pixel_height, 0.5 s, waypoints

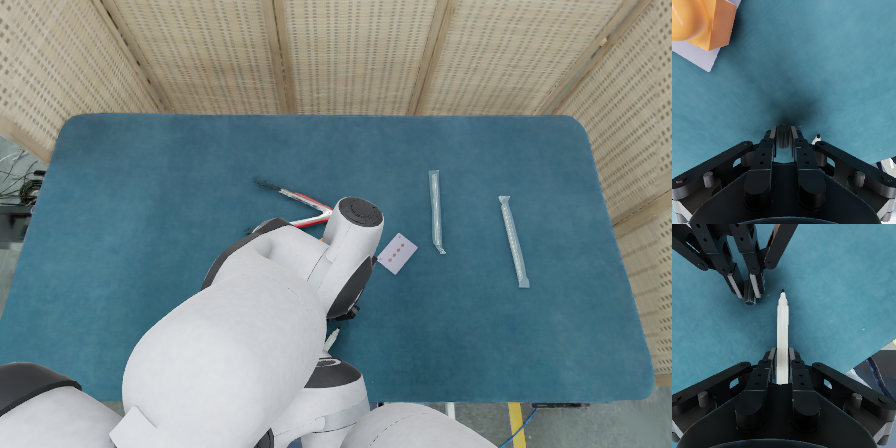R -30 823 26, 19 94 27, 83 -1 -56, 13. L -13 827 131, -18 94 -30, 83 -2 -55, 15. Camera 856, 2 93 37, 100 -2 0

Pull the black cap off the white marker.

R313365033501500500487 L319315031502501501485
